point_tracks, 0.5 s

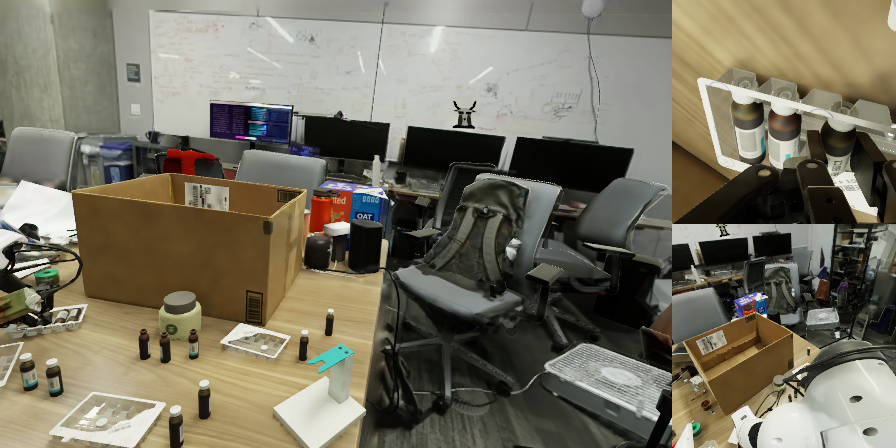R -609 197 684, -2 64 77, -87 37 -33, 17. Camera 449, 9 -96 -27
0: (-4.9, 291.9, 0.592)
1: (50.2, 315.9, 0.691)
2: (29.1, 324.3, 0.678)

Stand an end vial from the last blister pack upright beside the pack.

0: (-10.2, 261.1, 0.576)
1: (41.3, 298.1, 0.662)
2: (29.2, 303.4, 0.654)
